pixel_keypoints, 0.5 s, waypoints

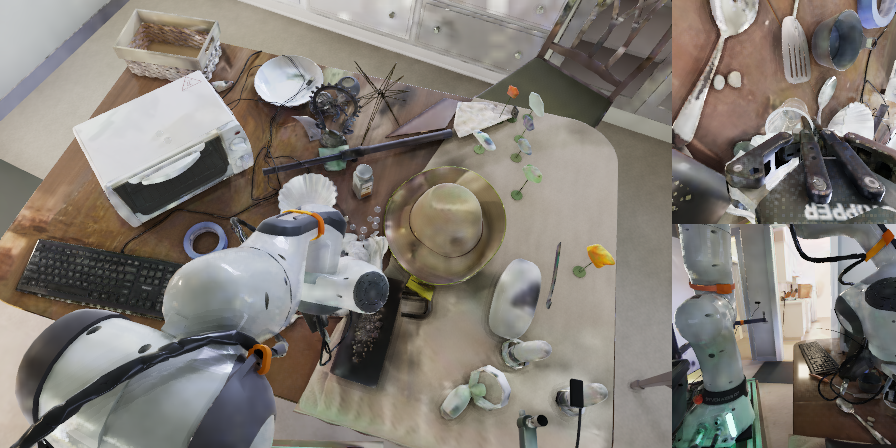R -50 95 1024, -32 -4 95, -46 -86 -19, 6. Camera 1038, 0 -46 -89

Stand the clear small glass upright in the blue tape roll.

R459527441455539448448530451
